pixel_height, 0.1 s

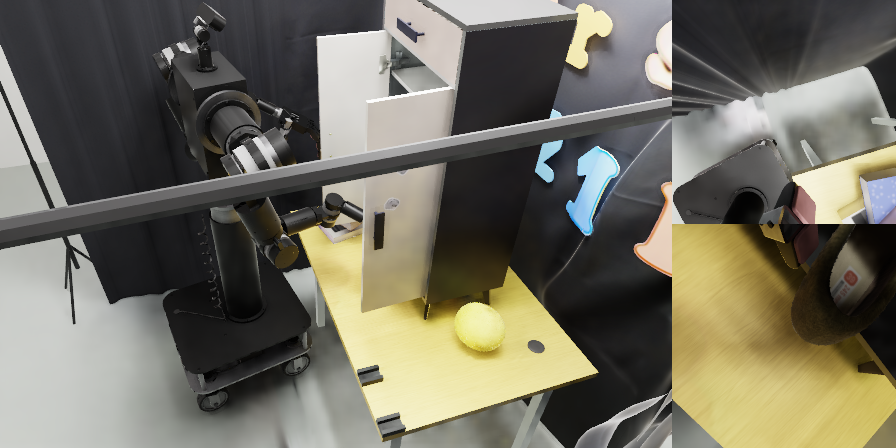R 224 1291 1485, 69 50 52, 23 53 -82, 111, tips -35 87 164, 51 205 223, 48 233 199, 46 251 167. L -203 1206 2114, 26 57 -78, -49 -62 -61, 117, tips -34 -92 163, 55 -219 212, 49 -245 186, 47 -261 153. Base. Camera 1475, 0 62 79, 100 0 0

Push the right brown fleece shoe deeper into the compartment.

R385253188500500500499i501500500m501500500r501500500 L293148269500500500499t500500500i501500500m500500500r500500500
